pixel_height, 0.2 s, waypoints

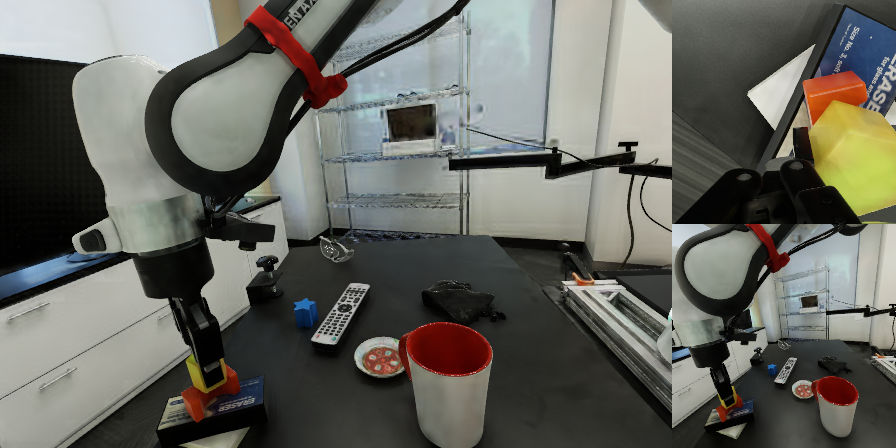R -194 266 332, 3 100 -1, 62 -2 -79, 39. Camera 357, -4 29 96, 99 12 0

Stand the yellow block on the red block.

R204368089501499503461
